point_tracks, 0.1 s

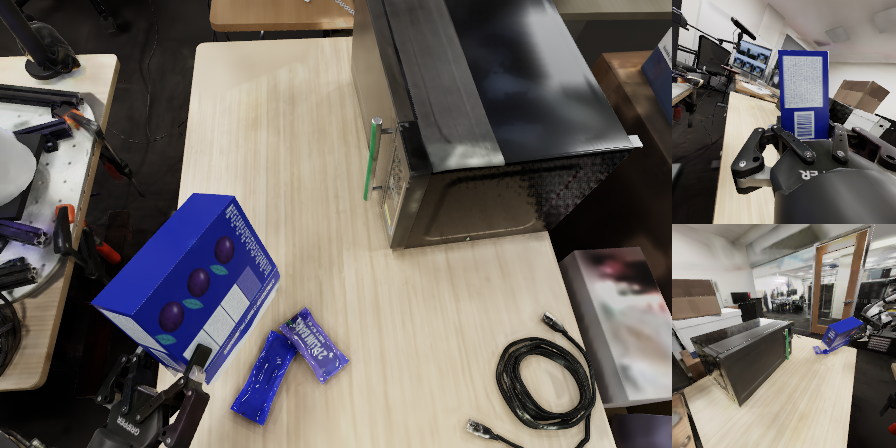R -186 140 518, 36 -85 38, 85 13 -51, 71. Camera 705, 0 -45 -89
0: (127.2, 444.6, 0.473)
1: (157.6, 330.5, 0.542)
2: (208.0, 351.3, 0.495)

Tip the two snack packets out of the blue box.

0: (111.9, 432.2, 0.468)
1: (143.4, 320.1, 0.541)
2: (186.5, 333.5, 0.487)
